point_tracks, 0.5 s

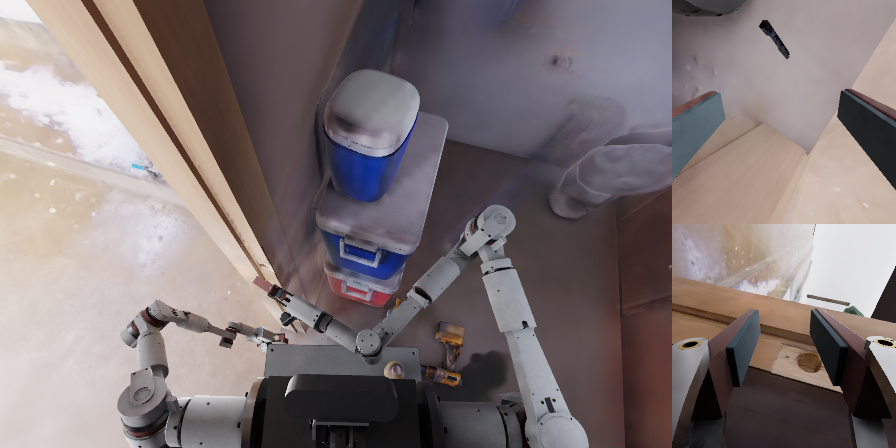R -182 151 866, -81 -38 44, -28 -41 -87, 39. L -254 539 1556, 43 48 76, -90 29 33, 78. Camera 1716, -2 -46 -89
0: (300.3, 307.4, 0.813)
1: (269.0, 287.1, 0.892)
2: (258.0, 281.1, 0.840)
10: (264.0, 337.3, 1.464)
11: (270.6, 345.4, 1.572)
12: (289.0, 341.5, 1.540)

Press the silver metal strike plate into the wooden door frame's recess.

0: (299.9, 309.2, 0.813)
1: (268.4, 289.2, 0.892)
2: (257.2, 283.3, 0.840)
10: (269.1, 337.1, 1.502)
11: (276.1, 347.9, 1.601)
12: (293.9, 344.1, 1.566)
